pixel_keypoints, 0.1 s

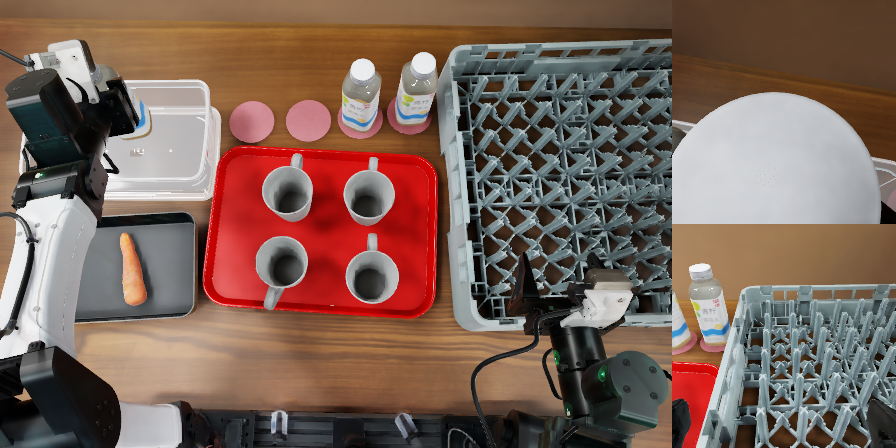R 294 51 647, 1 -87 49, 100 1 -1, 88. L -347 -201 725, -16 -68 72, 98 -20 4, 56. Camera 880, -2 -23 -97

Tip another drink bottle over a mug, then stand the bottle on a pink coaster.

R741694500678558500763558500 L280410447304325444278319433
